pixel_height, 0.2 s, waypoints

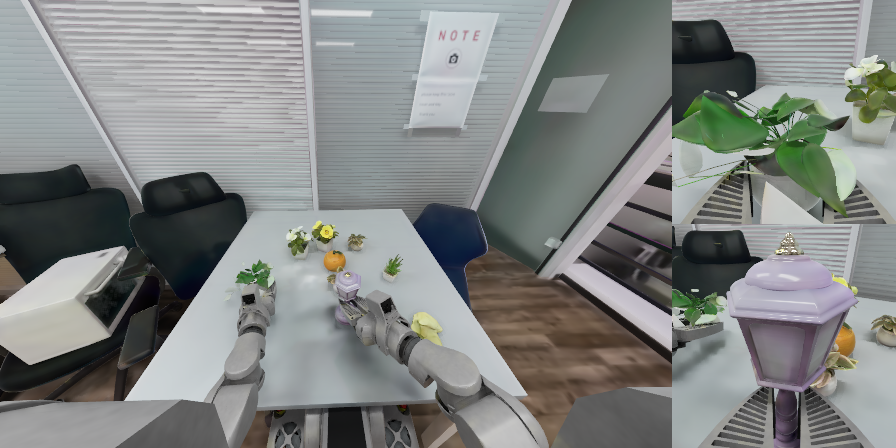R 30 527 385, -50 41 77, 84 0 54, 24. L -279 576 499, -24 25 94, 97 0 25, 71. Base. Camera 632, 0 53 85, 100 0 0

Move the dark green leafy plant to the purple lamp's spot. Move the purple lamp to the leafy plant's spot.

R346301105500500500492 L263285056500503500490
